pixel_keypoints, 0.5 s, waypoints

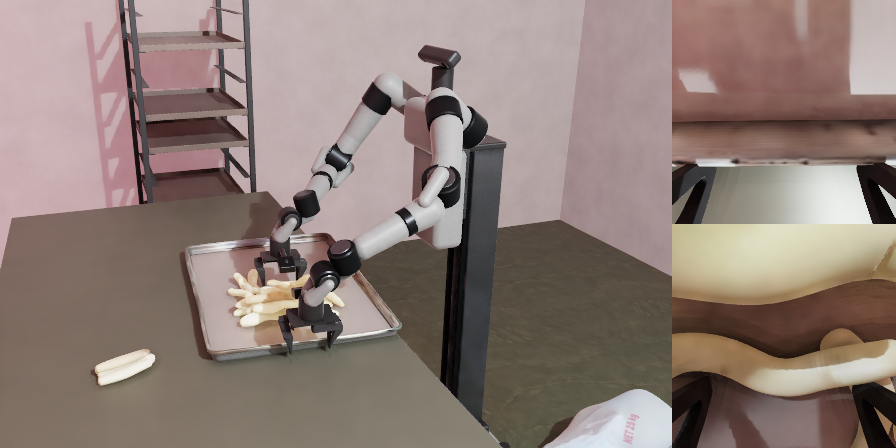R -152 167 1913, 0 96 29, -97 7 -25, 89. L -60 281 1600, -4 87 49, 96 -10 26, 90. Camera 836, 0 -94 -34

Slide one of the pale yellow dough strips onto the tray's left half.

R449537483469597482433603482 L475618500496676499452687501
